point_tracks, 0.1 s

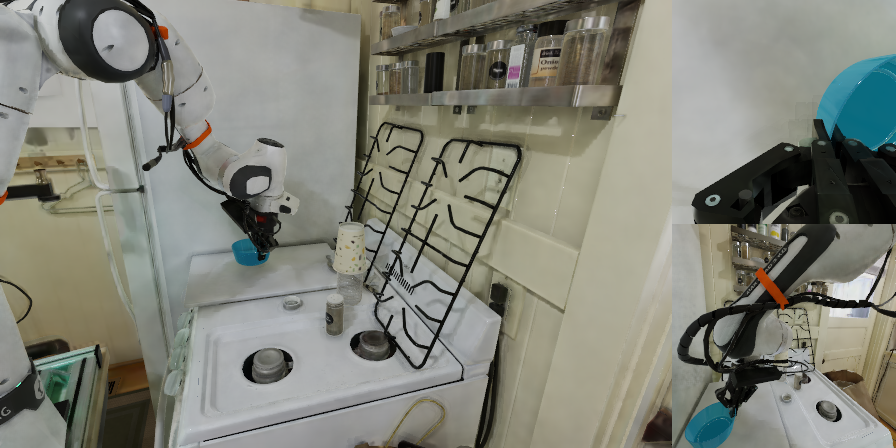R -219 93 1014, -18 85 50, -62 -49 62, 3. Camera 508, 2 -94 -34
0: (264.2, 220.6, 0.955)
1: (263.1, 257.8, 1.007)
2: (259.3, 253.5, 1.022)

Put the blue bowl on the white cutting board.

0: (265.0, 220.4, 0.957)
1: (263.7, 257.3, 1.010)
2: (260.4, 253.6, 1.022)
